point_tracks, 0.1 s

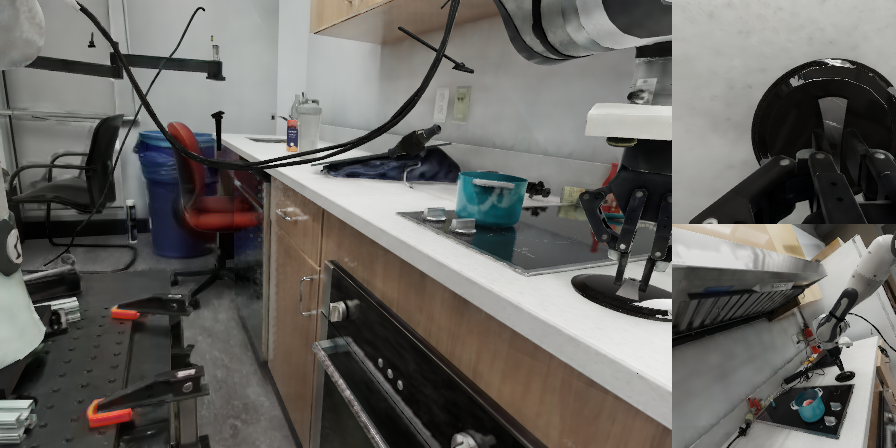R 322 58 428, -6 96 26, -74 -22 64, 18. Camera 170, 6 -96 -27
0: (665.8, 166.7, 0.397)
1: (656.3, 283.5, 0.416)
2: (613.7, 272.7, 0.440)

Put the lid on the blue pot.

0: (665.8, 166.7, 0.397)
1: (645.9, 280.8, 0.422)
2: (623.3, 275.1, 0.435)
